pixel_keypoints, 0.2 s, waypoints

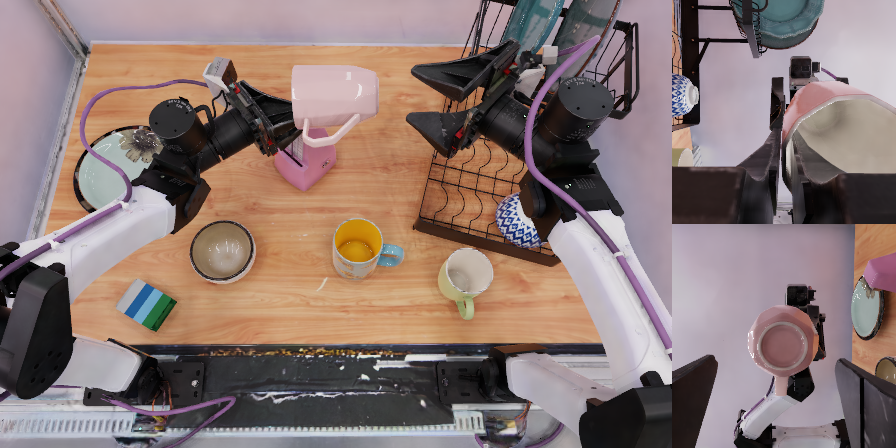R 114 -173 582, -72 -62 31, 7 38 92, 85. L -38 -165 635, 83 -54 17, -6 -39 -92, 7. Camera 819, 2 -37 -93

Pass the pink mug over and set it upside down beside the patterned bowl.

R646384506576266504569346509 L404396501473327508475339498
